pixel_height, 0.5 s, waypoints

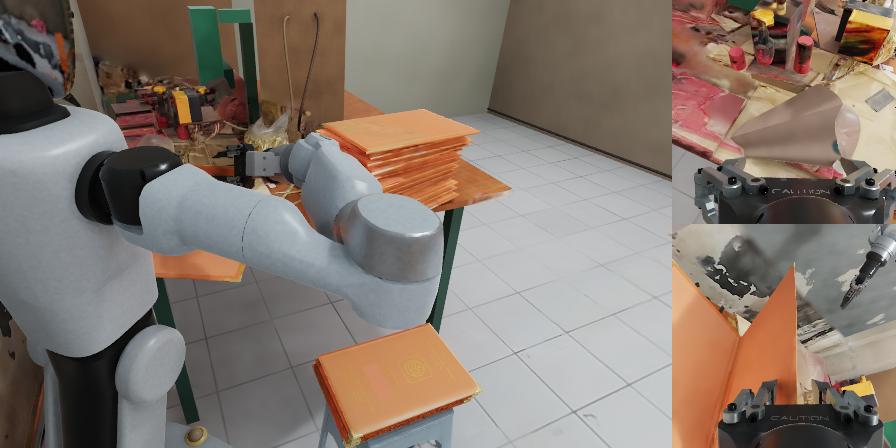R -259 380 849, -78 27 56, 1 -89 45, 39. L -696 322 1120, 42 82 40, 72 -3 -69, 101. Camera 590, 1 52 85, 100 -1 0

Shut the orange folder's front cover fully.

R210199163511499500499
